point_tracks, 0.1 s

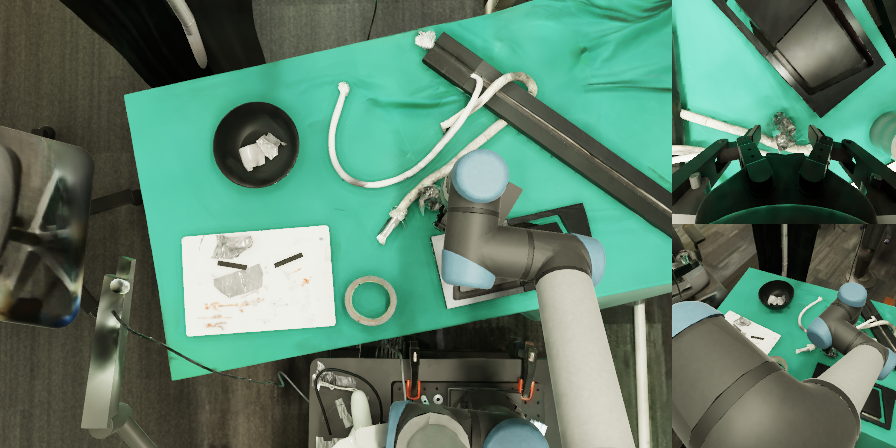R 217 -42 1145, 5 9 99, -52 85 -5, 66. Camera 1218, -1 -10 -99
0: (463.2, 191.8, 1.026)
1: (465.4, 181.4, 1.147)
2: (441.5, 221.0, 1.143)

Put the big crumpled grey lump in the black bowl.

0: (448.8, 184.1, 1.032)
1: (454.5, 175.3, 1.153)
2: (427.5, 212.8, 1.150)
